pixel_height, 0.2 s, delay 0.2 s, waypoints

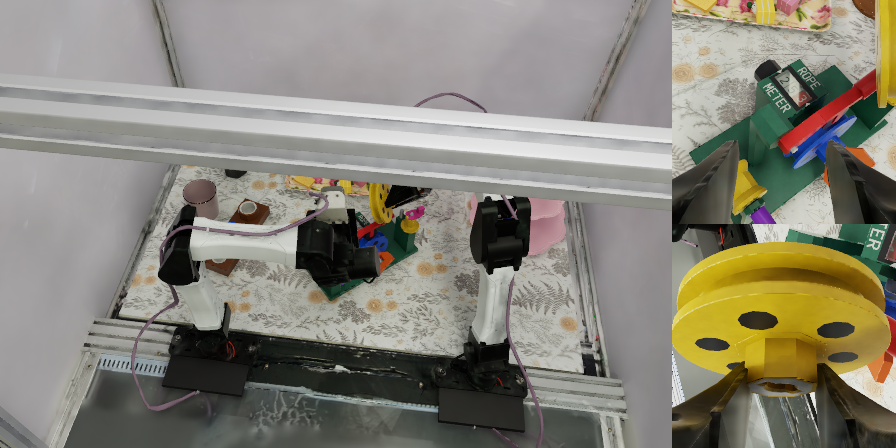R 123 1014 869, -86 51 -6, 39 73 56, 32. L 2 980 771, 9 24 97, 99 -14 -6, 44. Camera 1262, 0 78 62, 100 0 0

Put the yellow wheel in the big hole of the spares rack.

R368193268486492528468 L338226282500500500499
